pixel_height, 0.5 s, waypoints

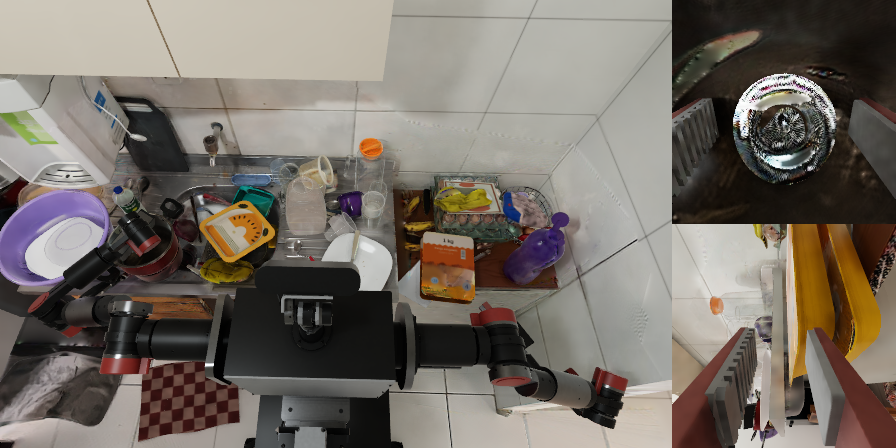R 492 1234 369, -50 1 86, -1 100 -1, 24. L -630 1108 537, -40 89 21, 46 0 89, 65. Camera 1321, 1 88 48, 100 -1 0

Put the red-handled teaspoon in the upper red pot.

R485308086500500500499 L131239252500500500499
